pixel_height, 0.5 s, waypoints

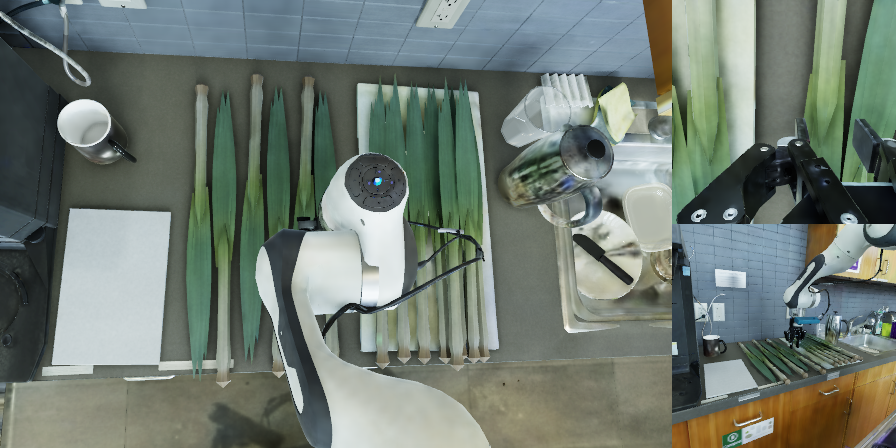R 107 813 133, -1 100 0, -100 -1 -5, 39. Camera 998, 14 97 18, 99 -14 0

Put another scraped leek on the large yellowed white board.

R331240160501499499501
